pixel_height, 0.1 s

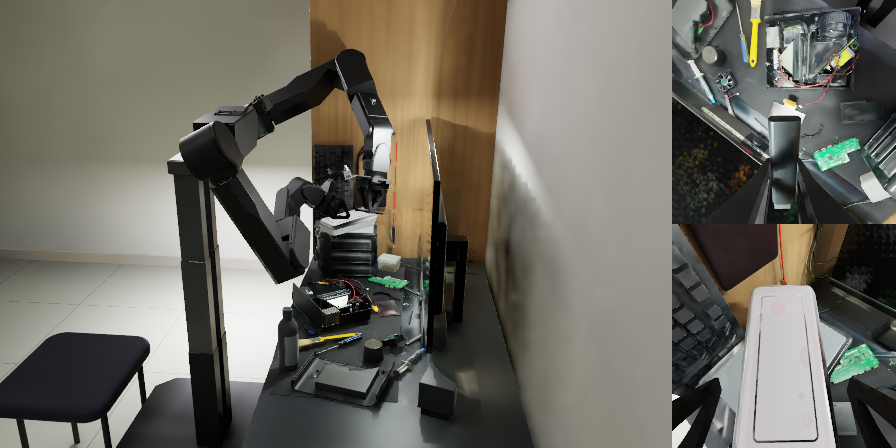R 5 659 1929, 65 60 47, 57 1 -82, 99. L 98 583 1723, -11 95 -30, -44 23 87, 19. Camera 884, 0 34 94, 100 0 0

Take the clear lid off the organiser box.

R337215212498497500501 L370209301500500500489
